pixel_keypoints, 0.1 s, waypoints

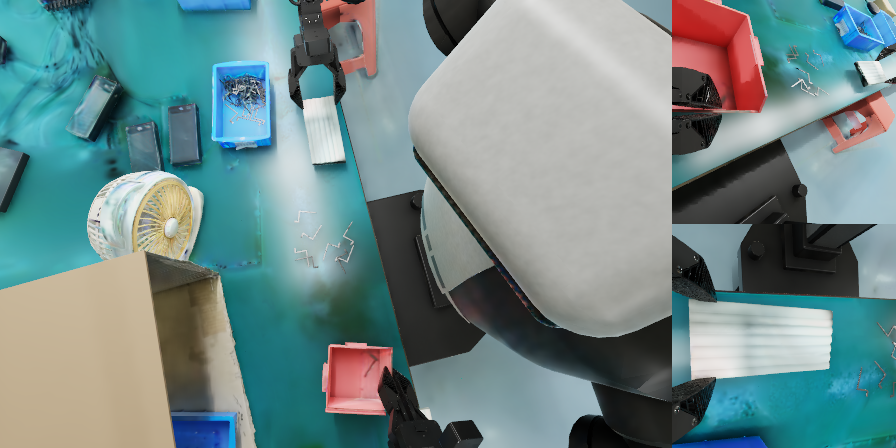R -41 -284 911, 6 67 74, -99 16 -7, 73. L 104 294 749, -24 -56 79, 92 12 37, 3. Camera 872, 0 -20 -98

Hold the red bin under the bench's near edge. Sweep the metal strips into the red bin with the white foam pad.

R478266490497336491469342492 L601776512575692508568694510
